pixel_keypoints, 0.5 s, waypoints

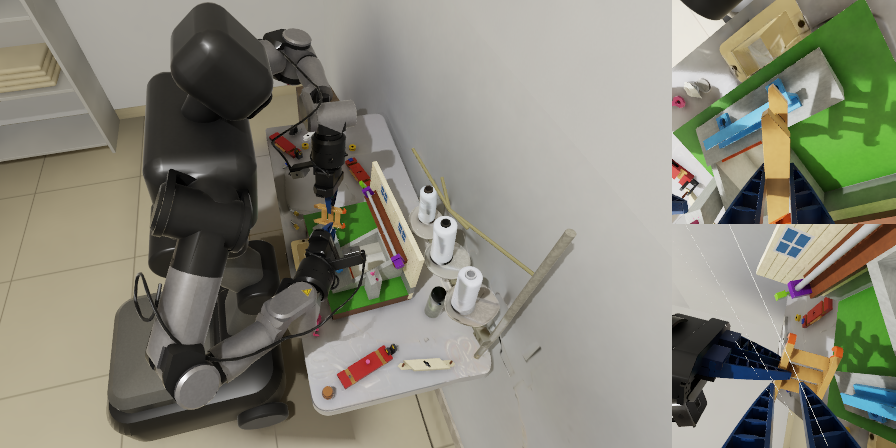R -13 13 1078, 24 -62 74, 28 78 56, 18. L -14 -46 1147, -2 78 63, 31 -59 74, 15. Camera 1085, 0 -59 -80

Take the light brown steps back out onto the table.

R482558515497501503496519513 L499431487499478487494484500
